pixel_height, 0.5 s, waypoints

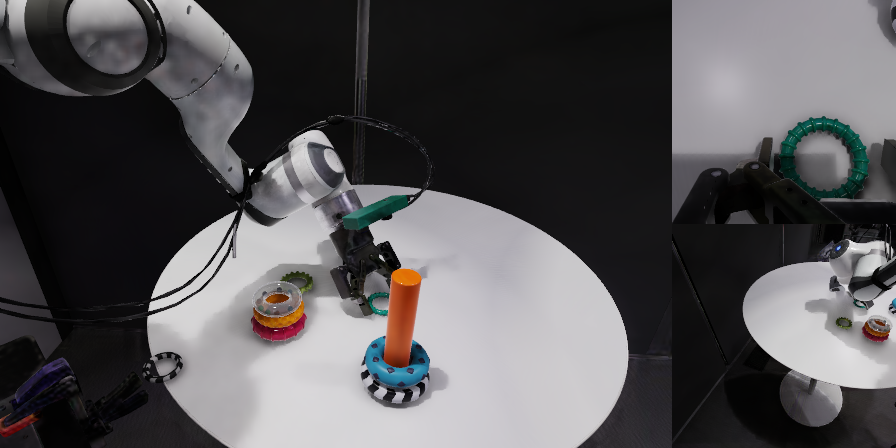R 90 533 647, 44 77 -47, -72 -1 -69, 80. Camera 542, 0 49 87, 100 0 0

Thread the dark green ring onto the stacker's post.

R384303011500500500496
